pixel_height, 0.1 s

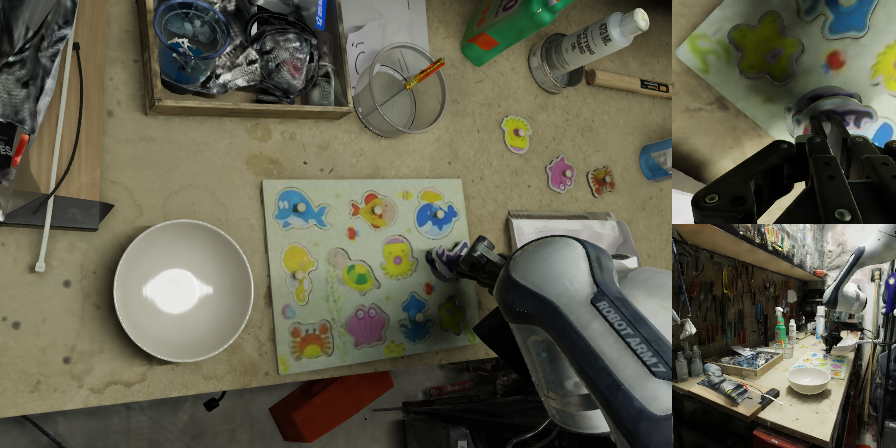R 556 676 88, -2 97 25, -83 -15 54, 11. Camera 715, 47 87 16, 88 -48 0

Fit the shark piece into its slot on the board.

R460269033499501499489
